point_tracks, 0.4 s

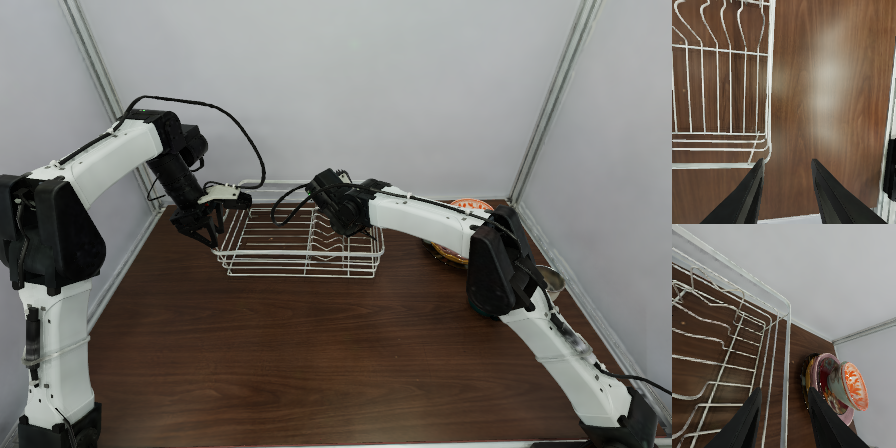R 78 -32 832, 33 -14 93, 79 -50 -35, 45. L -253 24 724, 33 78 54, 2 56 -83, 45. Camera 657, -1 -77 -63
0: (354.2, 216.3, 0.720)
1: (357.2, 217.4, 0.844)
2: (379.5, 203.6, 0.821)
10: (183.0, 187.7, 0.660)
11: (211.1, 244.9, 0.697)
12: (219.5, 226.5, 0.751)

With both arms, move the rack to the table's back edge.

0: (354.7, 212.3, 0.712)
1: (357.4, 213.4, 0.836)
2: (380.5, 199.4, 0.812)
10: (182.2, 186.0, 0.657)
11: (211.0, 242.9, 0.698)
12: (219.2, 223.8, 0.751)
